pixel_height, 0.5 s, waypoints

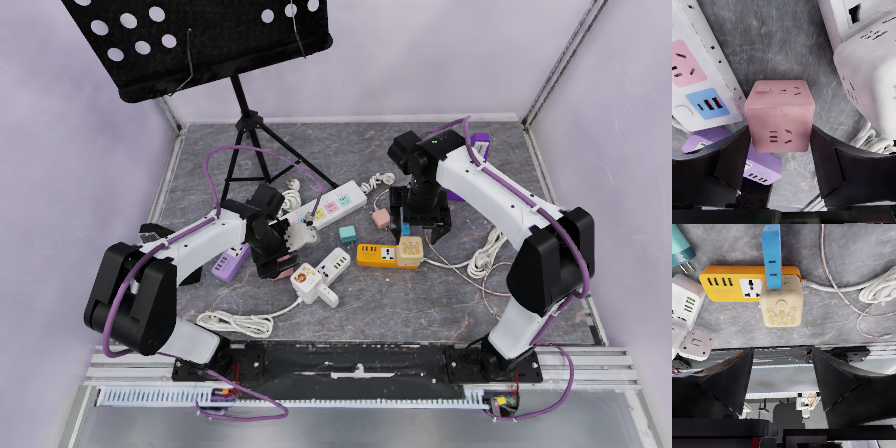R 156 700 358, 2 100 1, 100 -1 -5, 72. L -182 805 347, 24 97 8, 30 1 -96, 67. Camera 850, -3 87 49, 100 3 0

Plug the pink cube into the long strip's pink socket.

R410234152501499506509 L273260055499500499479
